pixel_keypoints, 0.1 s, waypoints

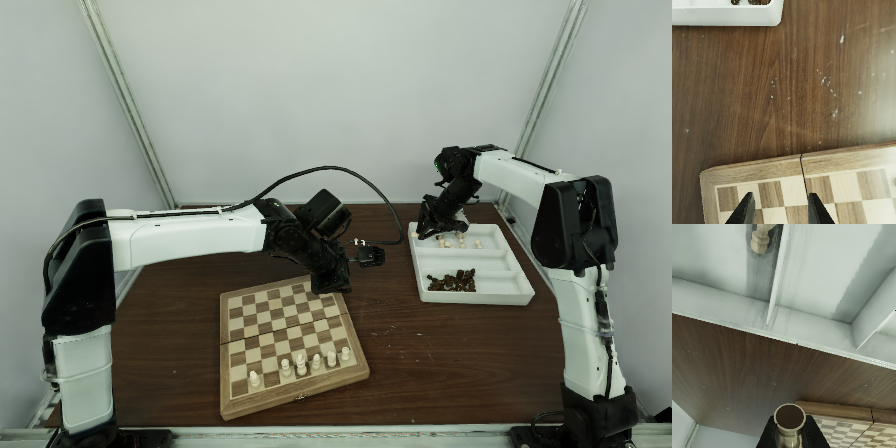R 223 25 828, -41 66 63, 17 73 -66, 15. L 20 124 670, 48 52 71, 9 77 -63, 32. Camera 656, -1 -78 -63

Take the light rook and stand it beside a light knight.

R608464465572508448574517461 L482526509524568505516533506
